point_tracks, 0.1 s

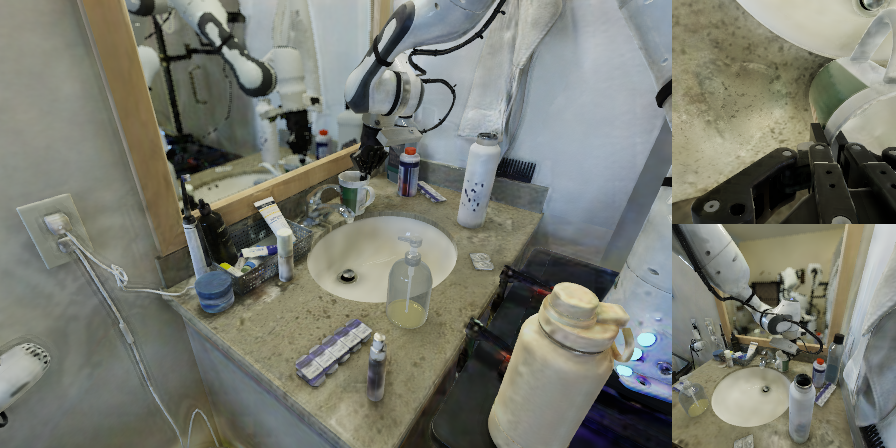R 86 -134 1032, -14 82 56, -80 23 -55, 8. Camera 497, -1 -86 -50
0: (373.2, 139.9, 0.965)
1: (368.5, 177.9, 1.040)
2: (361.4, 179.4, 1.025)

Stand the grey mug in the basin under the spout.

0: (387.2, 135.3, 0.917)
1: (380.8, 176.1, 0.988)
2: (375.5, 177.2, 0.977)
